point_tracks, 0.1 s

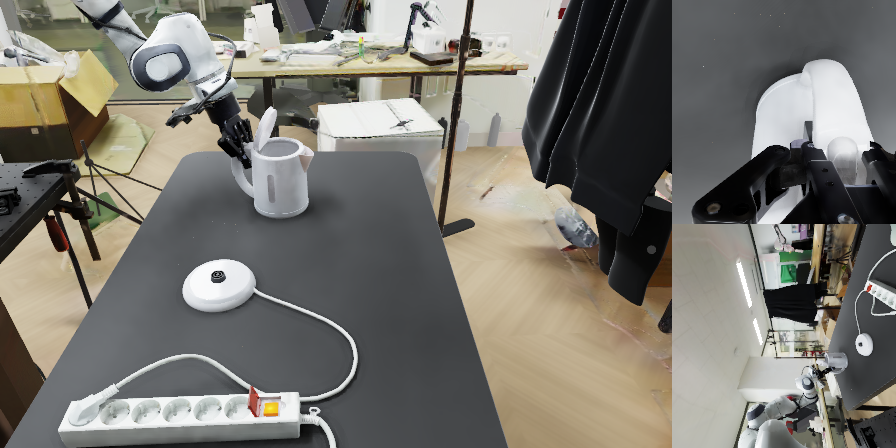R -208 -150 1161, 36 83 44, 23 -53 81, 22. Camera 624, 0 -84 -55
0: (226.0, 115.0, 1.109)
1: (245.6, 165.1, 1.144)
2: (252.2, 157.6, 1.178)

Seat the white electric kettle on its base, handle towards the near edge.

0: (225.1, 106.5, 1.097)
1: (246.8, 155.4, 1.142)
2: (250.0, 151.9, 1.158)
